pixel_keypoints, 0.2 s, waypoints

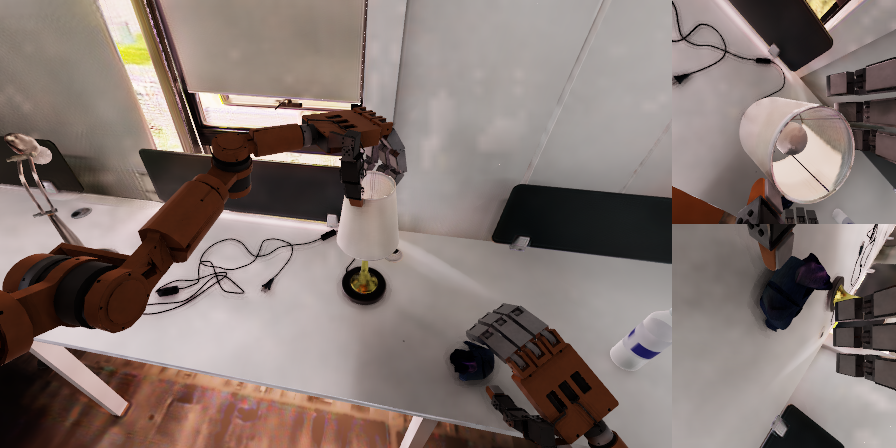R 352 323 707, -4 40 92, -27 88 -39, 83, tips -133 -40 141, -186 -135 129, -163 -166 127, -139 -192 114. L 61 -79 721, -9 88 47, 22 -44 87, 80, tips -128 41 142, -187 154 120, -156 178 123, -114 188 116. Base. Camera 786, 0 -75 -66

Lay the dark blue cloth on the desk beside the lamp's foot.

R687720515658681514654758511i499499500m499499500r498498499 L534368500530438496523459504t500500500i500500500m500500500r500500500 B500500500
